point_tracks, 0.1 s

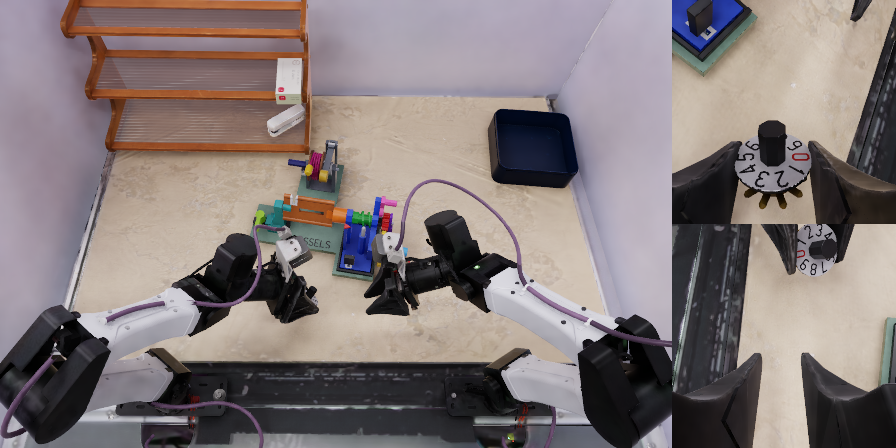R 63 142 892, -92 29 28, -5 -77 64, 29. L -52 143 939, 84 5 53, 40 60 -69, 49. Camera 966, 1 -48 -88
0: (433.3, 284.4, 0.858)
1: (371.3, 312.5, 0.876)
2: (368.9, 289.4, 0.907)
10: (251.1, 299.6, 0.874)
11: (315.7, 310.2, 0.915)
12: (302.7, 285.2, 0.963)

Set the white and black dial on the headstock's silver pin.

0: (426.8, 272.8, 0.860)
1: (362.5, 294.6, 0.880)
2: (361.3, 270.3, 0.903)
10: (267.9, 288.5, 0.883)
11: (331.3, 295.6, 0.914)
12: (329.6, 283.1, 0.928)
